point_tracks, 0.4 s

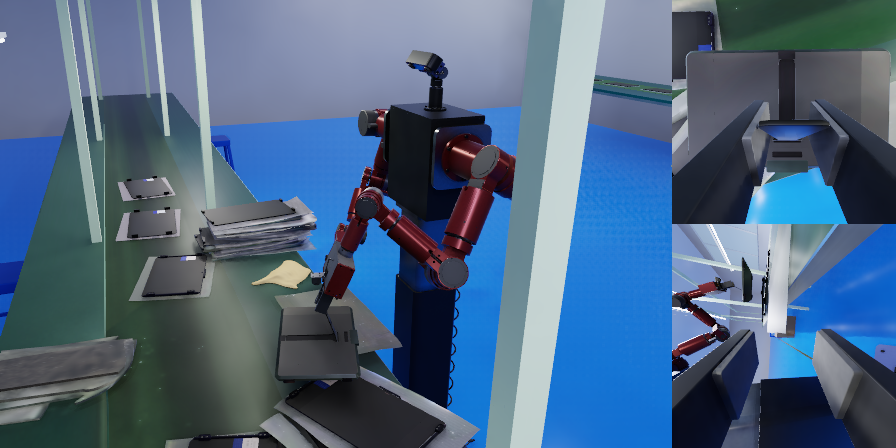R 13 167 2199, -1 52 -85, -15 84 52, 41. L -36 199 1495, -39 87 30, -5 -35 94, 28. Camera 935, 0 -94 -34
0: (339.8, 251.2, 2.301)
1: (340.9, 262.7, 2.183)
2: (338.4, 276.1, 2.215)
10: (340.8, 263.0, 1.458)
11: (321.5, 299.4, 1.517)
12: (322.0, 308.4, 1.472)

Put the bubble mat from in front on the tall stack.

0: (338.8, 261.7, 2.271)
1: (340.4, 271.9, 2.151)
2: (339.5, 286.1, 2.179)
10: (340.8, 263.0, 1.458)
11: (321.6, 301.1, 1.508)
12: (321.9, 306.7, 1.481)
